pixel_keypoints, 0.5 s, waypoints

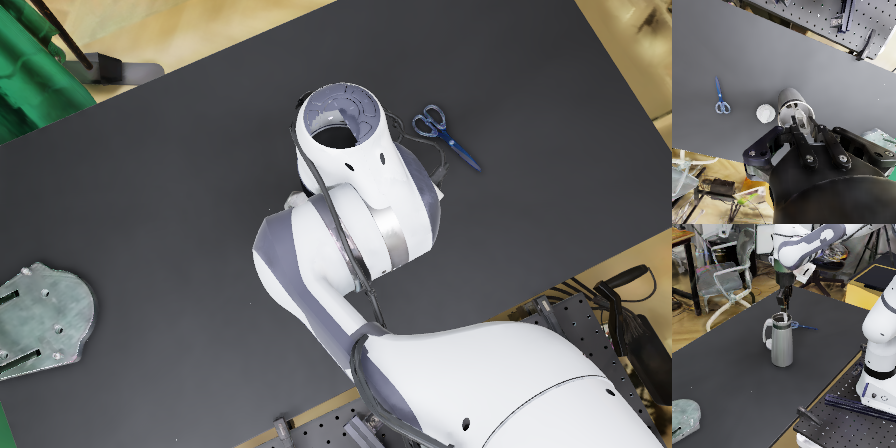R 0 -13 908, 0 24 97, -73 66 -17, 21. Camera 1161, 0 -23 -97

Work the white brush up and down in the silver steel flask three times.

R500449500515467501486506499
